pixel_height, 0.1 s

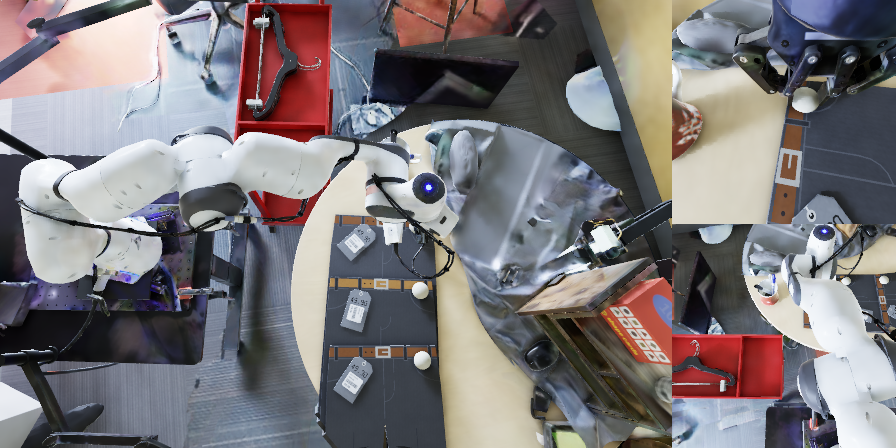R 234 1175 292, 11 99 1, 10 0 -99, 43. Camera 1197, 0 97 24, 100 0 0

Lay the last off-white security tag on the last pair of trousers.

R420228023500504501477
